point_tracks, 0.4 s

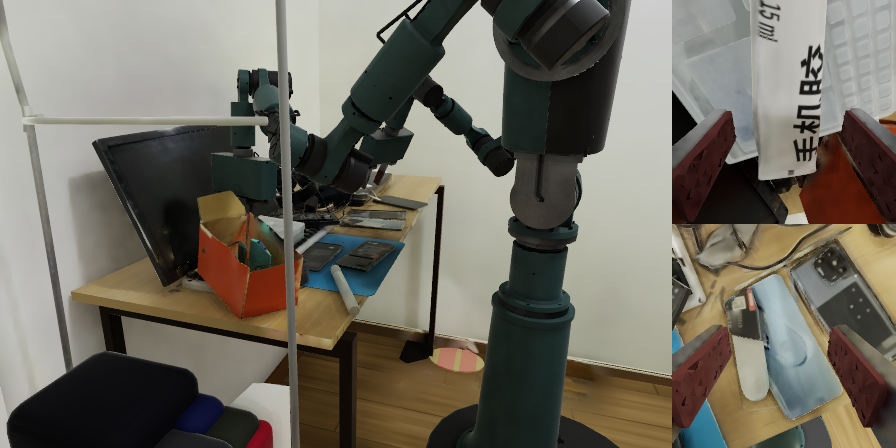R 91 -110 1235, -30 79 54, 68 -22 69, 48. L -187 7 958, -4 97 23, 77 18 -61, 52. Camera 381, 0 -95 -30
0: (387.3, 140.7, 1.170)
1: (362.4, 183.6, 1.212)
2: (379.1, 179.4, 1.259)
10: (243.2, 167.8, 0.929)
11: (255.1, 230.8, 0.936)
12: (231.9, 224.1, 0.980)

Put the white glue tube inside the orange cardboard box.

0: (387.3, 140.8, 1.170)
1: (362.3, 183.6, 1.211)
2: (379.2, 179.4, 1.259)
10: (243.5, 173.3, 0.932)
11: (250.1, 234.5, 0.948)
12: (237.1, 230.6, 0.973)
